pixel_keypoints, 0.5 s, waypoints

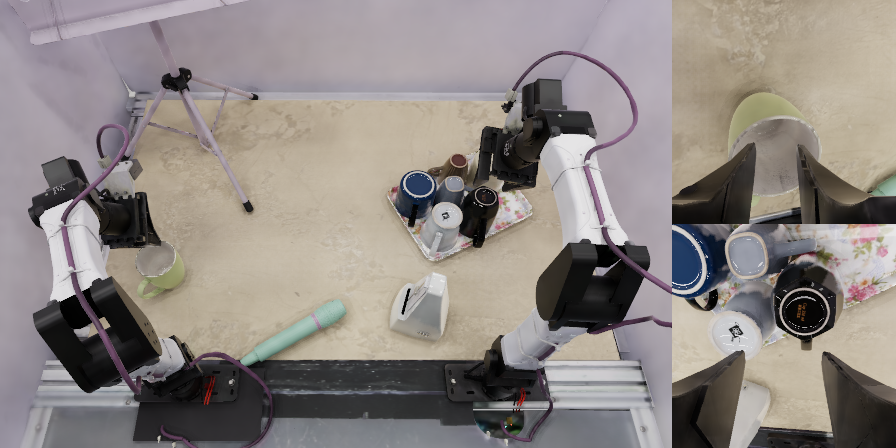R 312 -84 928, -10 9 99, 98 15 9, 55. L -374 31 923, 21 5 98, 97 -11 -21, 27. Camera 966, 0 -47 -88

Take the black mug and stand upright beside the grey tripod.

R678439521632436523681444516 L273522500326523500302526501
